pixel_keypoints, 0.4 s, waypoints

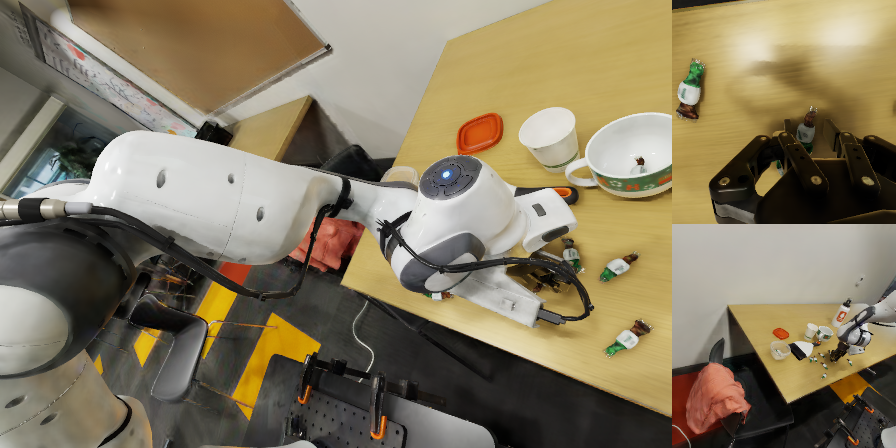R 360 100 570, 68 45 58, -55 -20 81, 42. Camera 636, -67 -45 -59

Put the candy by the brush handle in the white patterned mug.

R683541497713585529700578471
